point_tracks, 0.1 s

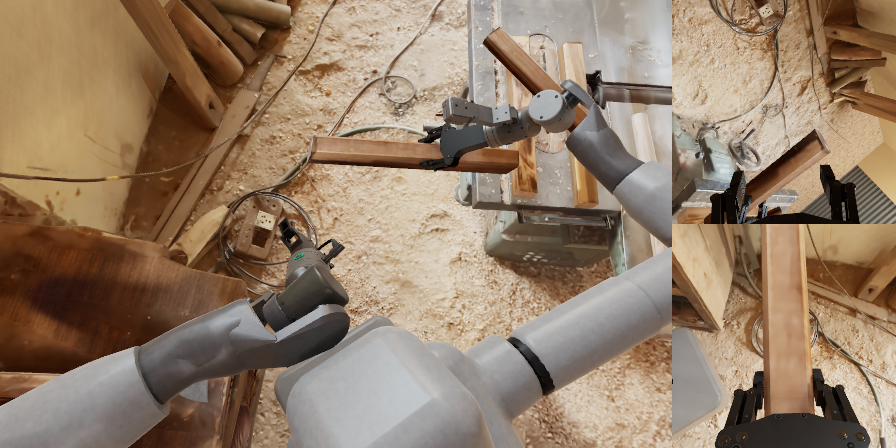R 189 -151 955, -75 17 64, -1 -97 24, 44. L -49 31 741, -7 -21 97, -68 -71 -21, 71. Camera 1003, 0 -32 -95
0: (479.3, 136.2, 0.879)
1: (426.2, 167.0, 0.948)
2: (424.4, 138.8, 0.963)
10: (307.3, 265.0, 0.624)
11: (287.0, 223.3, 0.731)
12: (325.4, 262.1, 0.750)

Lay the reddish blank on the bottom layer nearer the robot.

0: (518.5, 137.6, 0.897)
1: (463.0, 151.8, 0.978)
2: (464.3, 143.7, 0.984)
10: (307.3, 264.9, 0.624)
11: (286.8, 223.0, 0.731)
12: (325.6, 262.3, 0.750)
